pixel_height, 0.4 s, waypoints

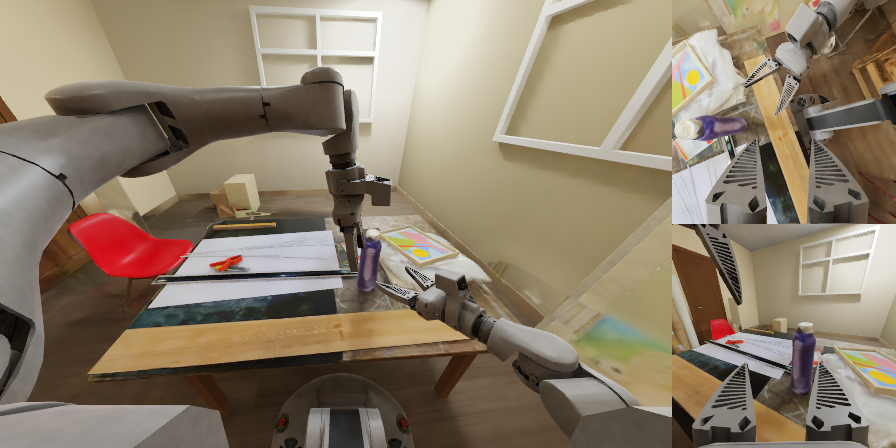R 182 454 441, -51 26 82, 85 0 53, 119. L 59 336 406, 17 98 -5, -27 0 -96, 89. Base. Head 0 30. Camera 725, 0 51 86, 100 0 0

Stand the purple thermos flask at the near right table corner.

R394277270499502499499 L358255388501500500501 B520496501
